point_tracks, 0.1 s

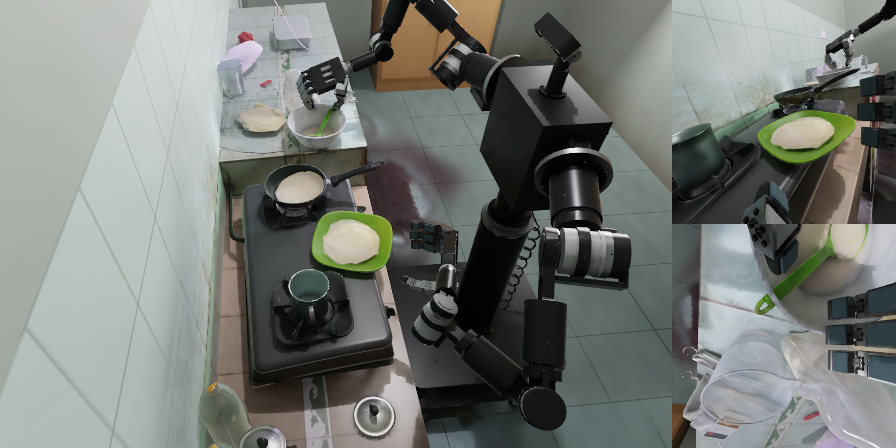R -39 -466 1858, 16 32 94, 93 28 -25, 66, tips -112 -56 137, -124 -131 138, -99 -150 138, -75 -169 130. L 206 114 1355, -94 5 33, 12 -88 46, 114, tips -110 43 144, -162 175 129, -134 194 130, -107 213 121. Camera 1310, 0 -71 -71
0: (320.3, 87.1, 1.746)
1: (316.0, 102.8, 1.869)
2: (336.1, 107.5, 1.848)
3: (-0.112, -0.056, 0.137)
4: (-0.124, -0.131, 0.138)
5: (-0.099, -0.150, 0.138)
6: (-0.075, -0.169, 0.130)
10: (451.0, 262.8, 1.315)
11: (409.2, 242.6, 1.385)
12: (406.9, 285.7, 1.324)
13: (-0.110, 0.043, 0.144)
14: (-0.162, 0.175, 0.129)
15: (-0.134, 0.194, 0.130)
16: (-0.107, 0.213, 0.121)

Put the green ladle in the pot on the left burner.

0: (319.0, 91.0, 1.741)
1: (315.8, 104.9, 1.866)
2: (336.0, 108.7, 1.845)
4: (-0.125, -0.132, 0.138)
5: (-0.100, -0.151, 0.138)
10: (450.9, 262.8, 1.315)
11: (409.1, 242.6, 1.385)
12: (406.9, 285.7, 1.324)
16: (-0.107, 0.212, 0.121)
